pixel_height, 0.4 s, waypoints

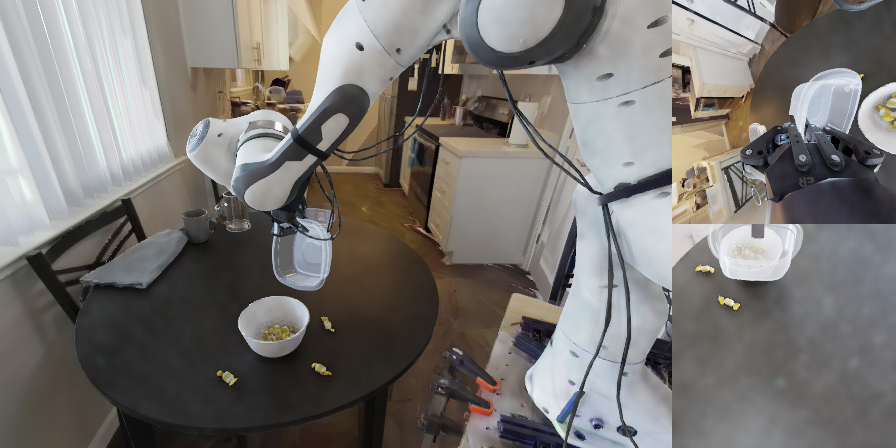R -69 342 738, 47 71 52, -31 69 -66, 16. Camera 594, 1 42 91, 100 -2 0

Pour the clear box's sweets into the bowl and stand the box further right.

R341233181467537561499
